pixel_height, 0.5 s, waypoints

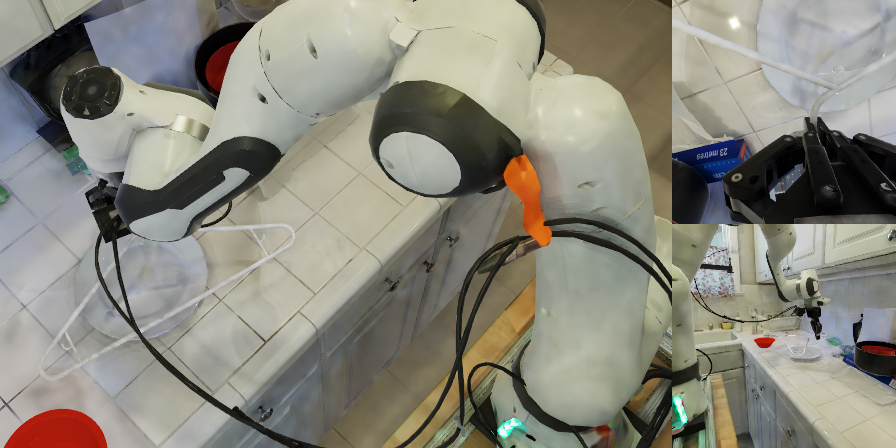R -303 958 568, -10 98 16, -89 -2 -45, 7. Camera 1077, 0 87 49, 100 0 0

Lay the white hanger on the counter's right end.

R250223111497526499493
